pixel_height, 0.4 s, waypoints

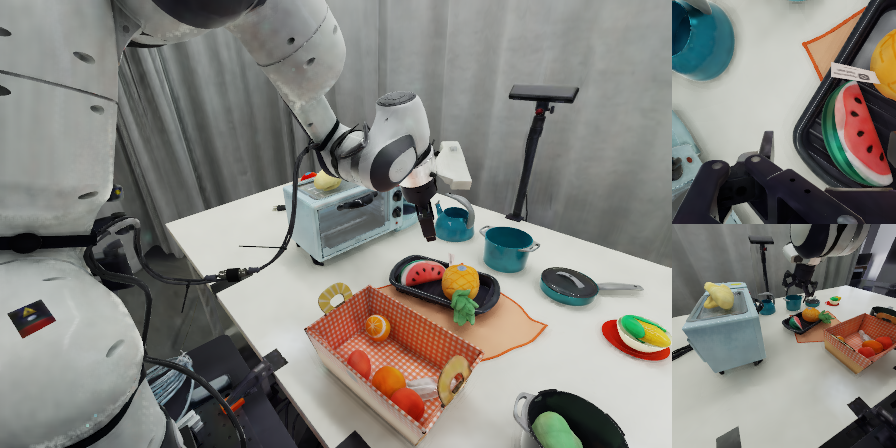R 194 405 701, 29 92 27, -7 30 -95, 84. Camera 561, -4 48 88, 100 8 0

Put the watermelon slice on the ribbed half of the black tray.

R427227159498500502499
